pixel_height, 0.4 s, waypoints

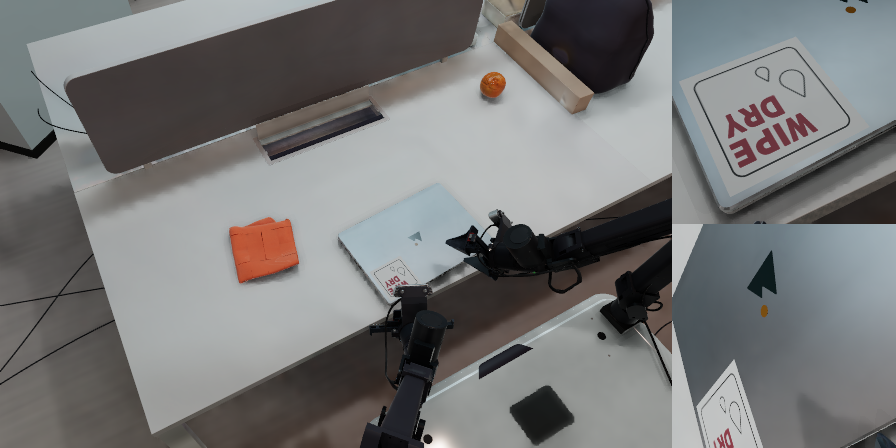R 290 1024 649, -69 56 46, 62 78 -3, 88. L 155 1040 520, -6 49 87, 100 1 6, 0. Camera 1115, 0 82 58, 100 -1 0

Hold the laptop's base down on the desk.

R453261078489523520500 L405306075500500500500
